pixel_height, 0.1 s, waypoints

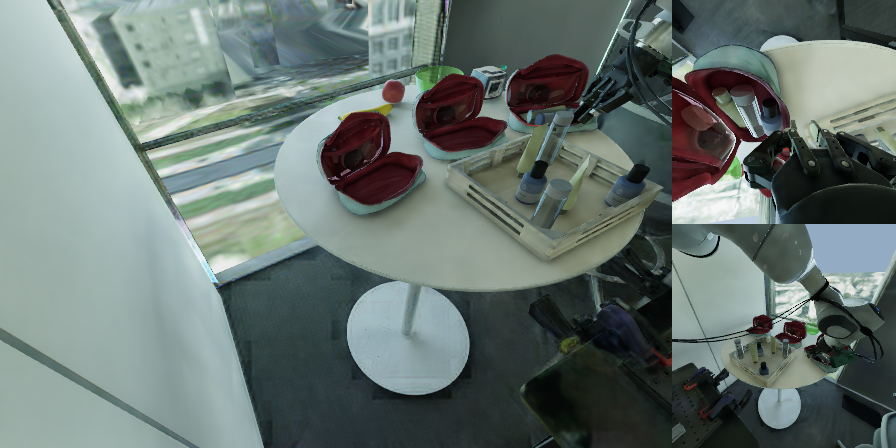R 601 429 787, -50 87 -3, -8 -8 -99, 31. Camera 500, -5 70 71, 100 8 0

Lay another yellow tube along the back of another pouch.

R592117097504499504529
